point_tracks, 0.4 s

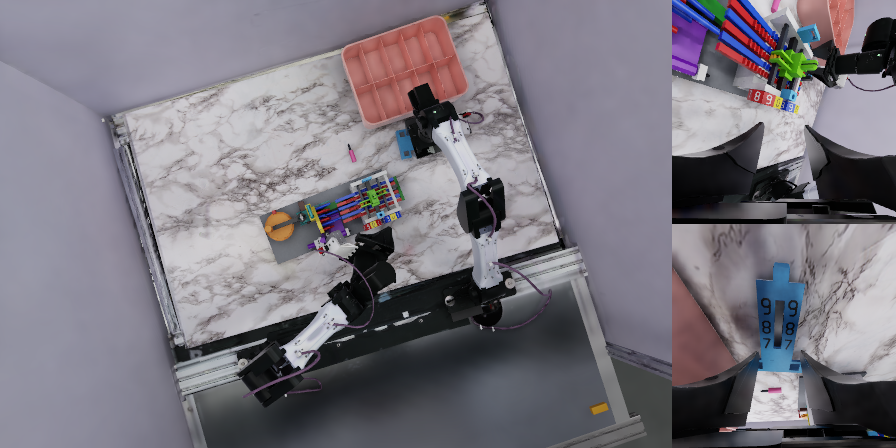R 226 -232 1450, 11 4 99, 30 95 -7, 60. L 114 30 1333, 11 -81 58, 40 -50 -77, 57. Camera 1462, 0 -5 -100
0: (417.4, 133.5, 1.331)
1: (411.0, 129.3, 1.453)
2: (419.7, 155.6, 1.447)
10: (376.8, 275.2, 1.263)
11: (386.7, 228.3, 1.303)
12: (372.9, 242.6, 1.362)

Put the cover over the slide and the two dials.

0: (417.2, 133.0, 1.329)
1: (411.0, 127.8, 1.450)
2: (420.0, 154.2, 1.446)
10: (376.7, 275.2, 1.263)
11: (386.6, 228.4, 1.303)
12: (372.8, 242.6, 1.362)
